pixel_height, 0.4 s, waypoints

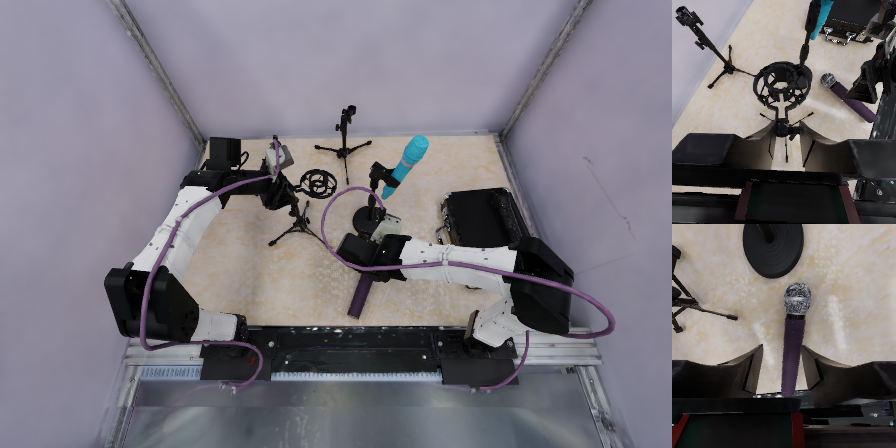R 57 775 310, 2 81 58, 94 19 -30, 59. L -136 636 449, 80 50 33, 38 0 -92, 37. Camera 862, -3 87 49, 100 4 0

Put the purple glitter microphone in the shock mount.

R375266091486505498499 L293193228501501499478
